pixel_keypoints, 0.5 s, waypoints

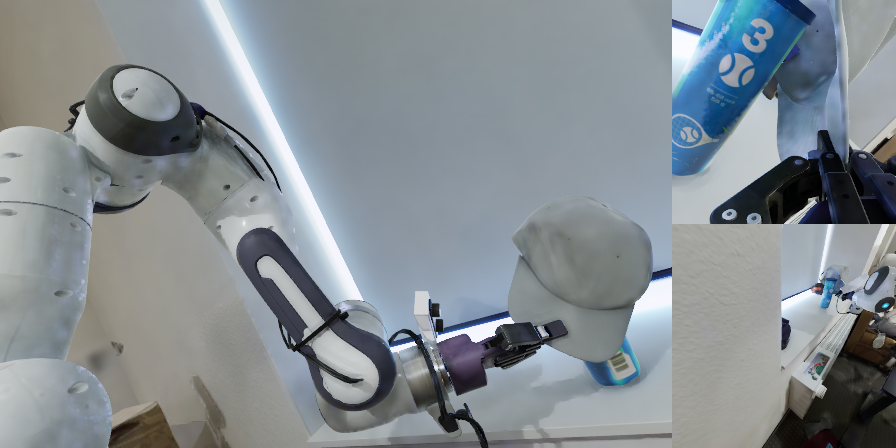R 307 150 615, 93 -36 -8, -27 -52 -81, 5. Camera 397, -45 -89 3

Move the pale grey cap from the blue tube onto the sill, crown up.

R587625494668586493669577500
